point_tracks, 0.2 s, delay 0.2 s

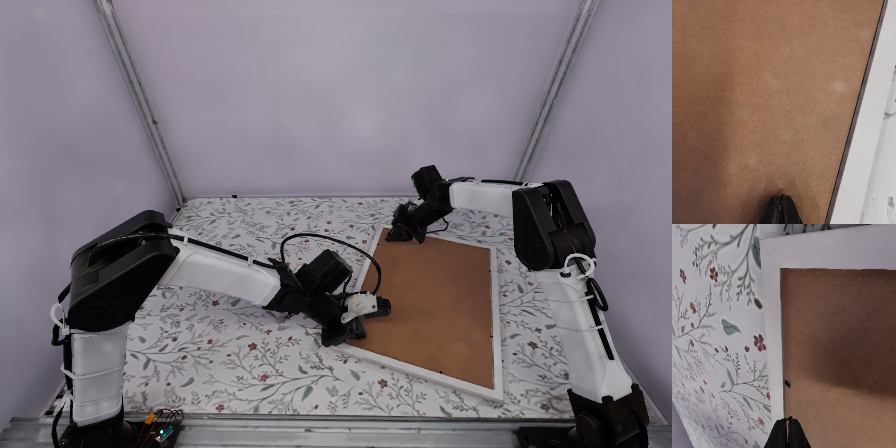R 148 38 894, -59 46 66, 73 65 20, 0. L 52 238 691, 64 58 50, 0 65 -76, 0. Camera 650, -2 -77 -63
0: (422.0, 217.0, 0.815)
1: (386.5, 235.2, 0.892)
2: (391.5, 239.8, 0.896)
10: (323.6, 309.2, 0.631)
11: (360.5, 338.7, 0.683)
12: (360.0, 330.2, 0.698)

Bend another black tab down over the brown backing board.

0: (410.0, 228.6, 0.768)
1: (373.1, 247.0, 0.844)
2: (378.5, 251.8, 0.848)
10: (321.5, 312.1, 0.634)
11: (355.6, 343.3, 0.687)
12: (355.2, 334.9, 0.703)
